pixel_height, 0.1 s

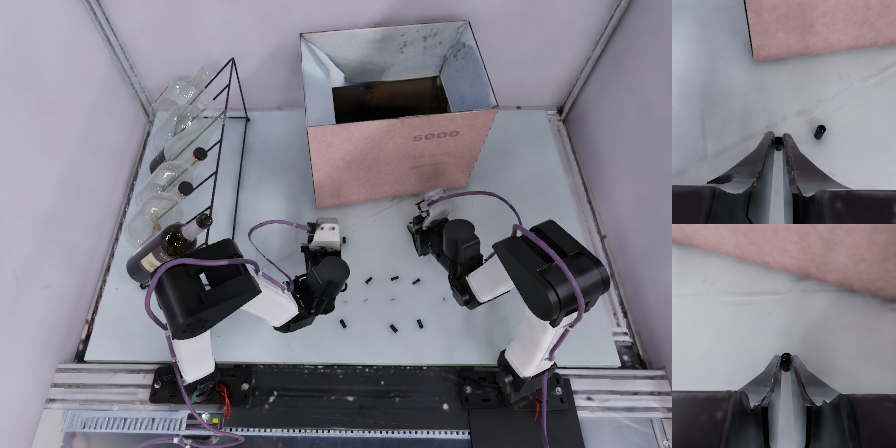R 150 911 534, -43 29 85, 89 -1 46, 8. L -47 894 487, 3 21 98, 100 -1 -3, 6. Camera 954, -2 86 51, 100 3 0

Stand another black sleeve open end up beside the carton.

R412219060509503507492 L328240066504499499494
